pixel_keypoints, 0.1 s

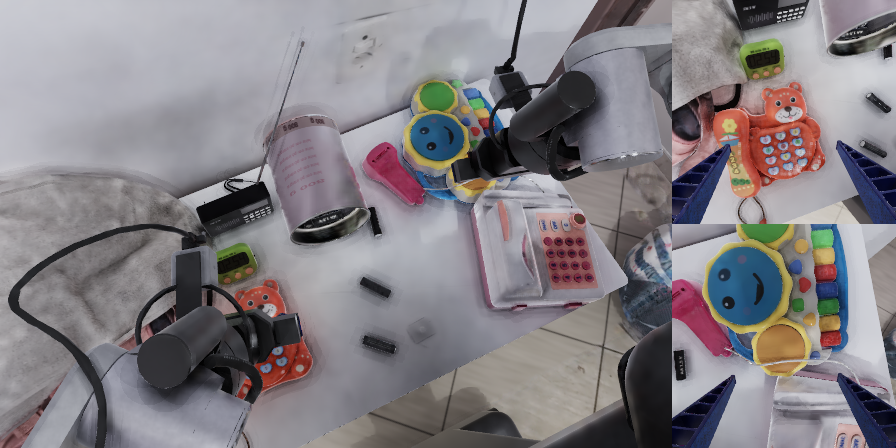R 236 -79 729, -10 7 99, 98 -18 11, 103. L -122 129 614, 2 -6 100, 98 -20 -3, 103. Camera 746, 0 -37 -93

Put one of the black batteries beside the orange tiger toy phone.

R693398500615435500692413501 L414662519473612521381641510
